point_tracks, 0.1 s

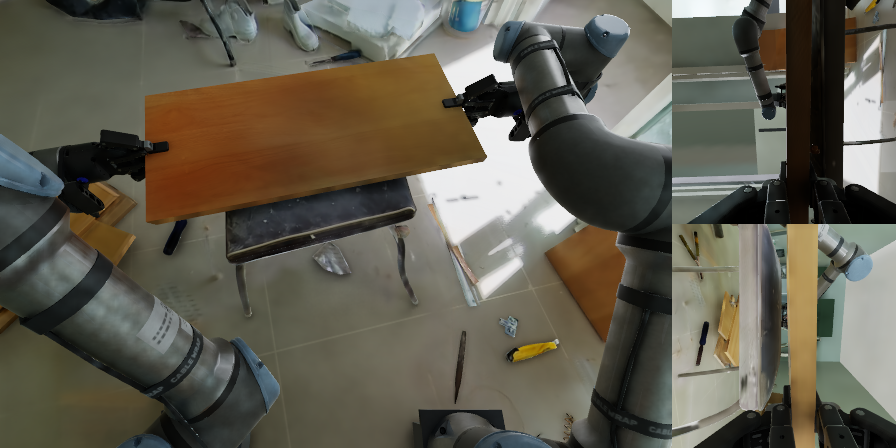R 240 -253 738, -98 15 -9, 2 -43 -90, 19. L -337 -143 669, 97 -20 12, -2 42 91, 19. Camera 1027, 1 -45 -89
0: (499.5, 100.4, 0.749)
1: (444.5, 113.5, 0.755)
2: (450.1, 100.3, 0.720)
10: (99.5, 161.7, 0.655)
11: (168.3, 156.8, 0.686)
12: (159.7, 144.6, 0.651)

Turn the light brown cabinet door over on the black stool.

0: (498.2, 103.5, 0.755)
1: (445.1, 113.4, 0.753)
2: (447.9, 106.5, 0.735)
10: (101.2, 164.0, 0.660)
11: (167.3, 156.3, 0.683)
12: (162.9, 149.9, 0.665)
